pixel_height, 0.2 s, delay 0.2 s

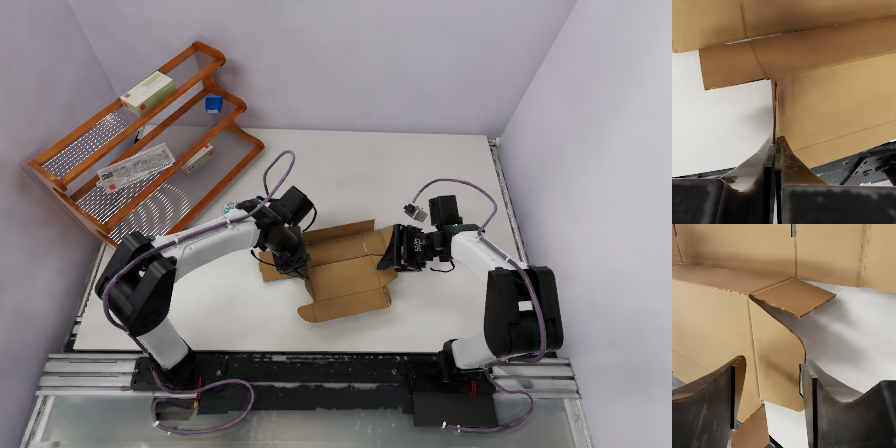R 169 907 436, -64 73 24, 77 62 15, 42. L -34 882 399, 31 94 11, 91 -33 23, 2. Camera 969, 4 85 52, 100 -5 0

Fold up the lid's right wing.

R381260088510500481499 L304273086500500500498
